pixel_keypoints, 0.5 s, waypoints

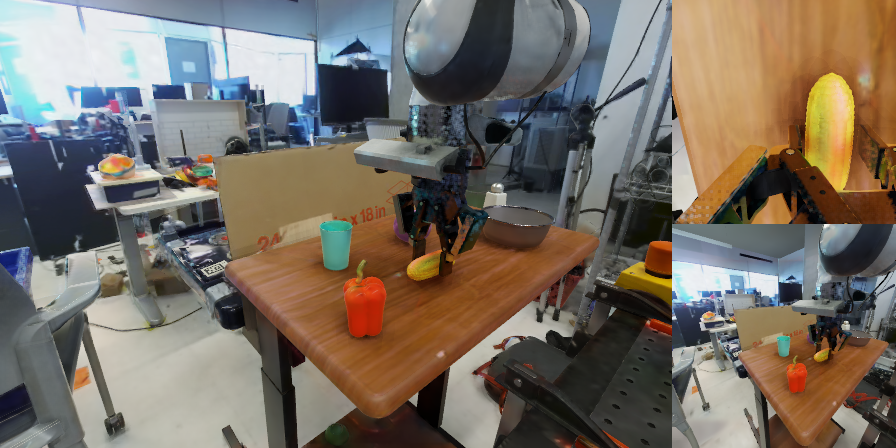R 140 56 488, 2 94 33, -58 -26 77, 46. Camera 238, 0 -94 -34

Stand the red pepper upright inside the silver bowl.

R589346343622504340547484370
